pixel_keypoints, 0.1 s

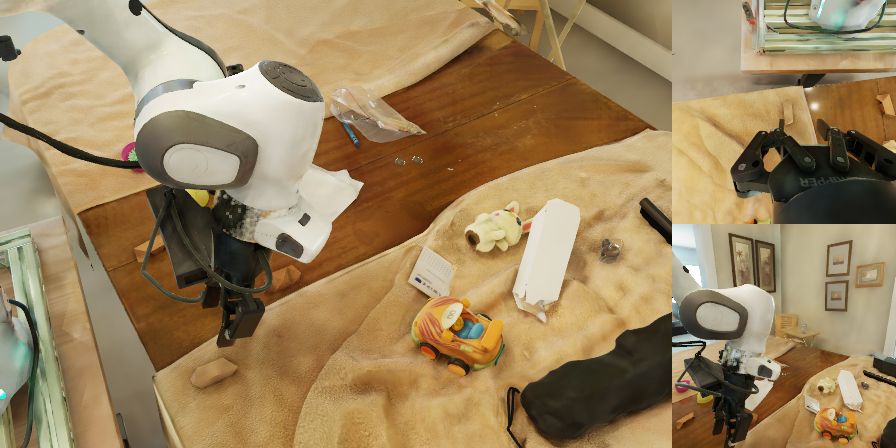R -149 123 824, -31 76 57, -42 -65 63, 62. Camera 777, 0 -69 -72

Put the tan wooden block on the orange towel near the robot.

R413560495401701496380627495
